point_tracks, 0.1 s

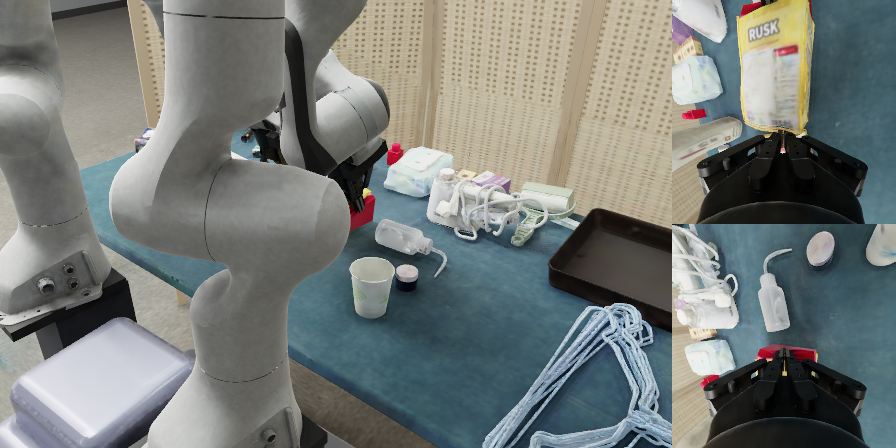R 40 -41 1151, 25 67 70, -67 64 -37, 1. L -94 -103 1250, 27 70 66, -68 63 -38, 1. Camera 653, 1 -86 -52
0: (341.5, 157.1, 1.067)
1: (360.3, 199.7, 1.155)
2: (353.1, 206.5, 1.148)
10: (272.1, 130.0, 1.170)
11: (288.1, 178.6, 1.246)
12: (295.3, 172.5, 1.254)

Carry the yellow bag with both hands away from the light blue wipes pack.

0: (330.3, 165.9, 1.054)
1: (348.7, 207.5, 1.145)
2: (341.9, 214.1, 1.137)
10: (260.5, 140.1, 1.154)
11: (279.6, 188.0, 1.229)
12: (286.5, 181.9, 1.237)
